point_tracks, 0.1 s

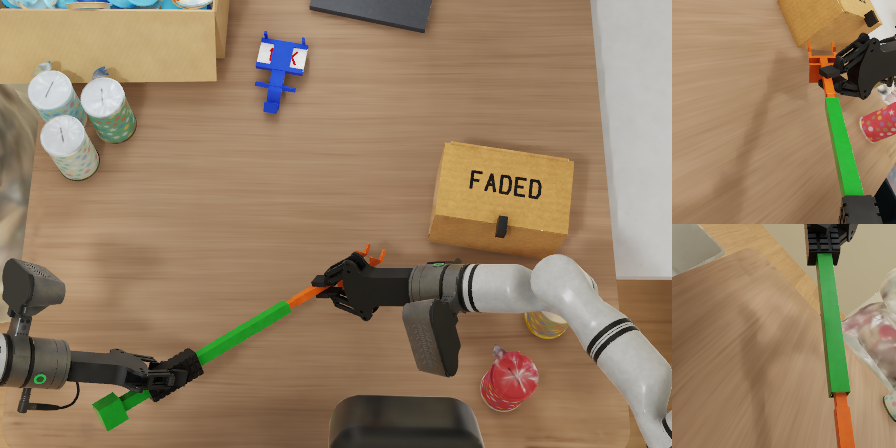R -17 82 1268, -85 3 52, -28 -87 -41, 10. L -200 180 1175, 80 16 58, 54 21 -81, 23. Camera 1324, 0 -34 -94
0: (405.0, 287.1, 1.206)
1: (326.4, 296.1, 1.274)
2: (319.9, 276.8, 1.262)
10: (75.9, 366.1, 1.106)
11: (178.1, 379.3, 1.158)
12: (163.7, 367.3, 1.192)

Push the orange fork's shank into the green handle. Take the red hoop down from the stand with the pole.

0: (399.7, 289.4, 1.201)
1: (318.8, 296.5, 1.265)
2: (314.5, 283.5, 1.257)
10: (77.7, 365.2, 1.105)
11: (176.4, 374.9, 1.165)
12: (169.7, 369.3, 1.181)
